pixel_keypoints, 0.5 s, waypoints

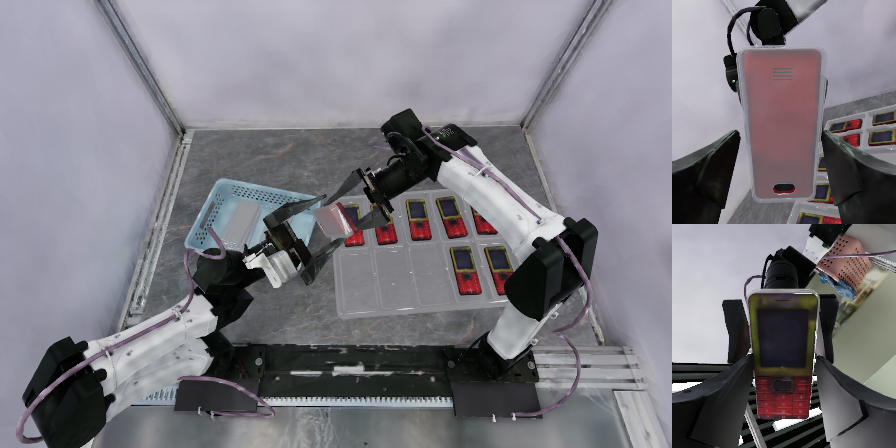R 7 -16 622, -84 50 19, 53 84 12, 55. L -11 -7 612, 86 -46 -22, 50 85 15, 79. Camera 857, -3 -50 -87

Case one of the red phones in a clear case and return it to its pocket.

R580432525517463545533501548 L417554493486539508456467518
